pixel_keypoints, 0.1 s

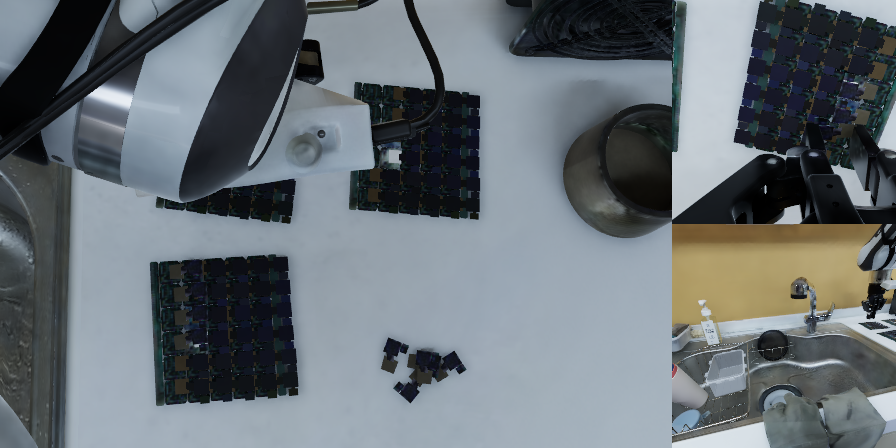R -84 -86 685, -11 21 97, -99 10 -14, 22. Camera 699, 12 -23 -97

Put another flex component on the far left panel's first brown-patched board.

R373199516388305510360303515
